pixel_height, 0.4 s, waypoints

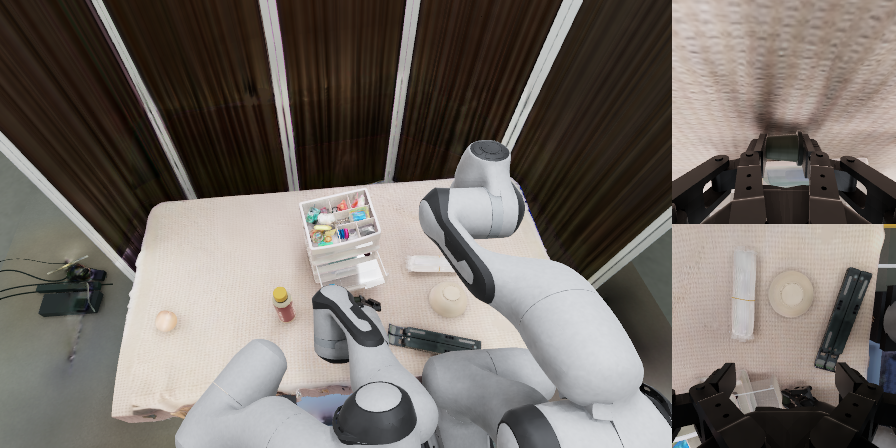R 261 860 515, -2 100 0, 6 0 -100, 85. L 31 1159 492, -10 73 68, -99 -1 -13, 28. Camera 1182, -2 83 56, 100 3 0

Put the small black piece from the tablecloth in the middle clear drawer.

L361307088480494496472
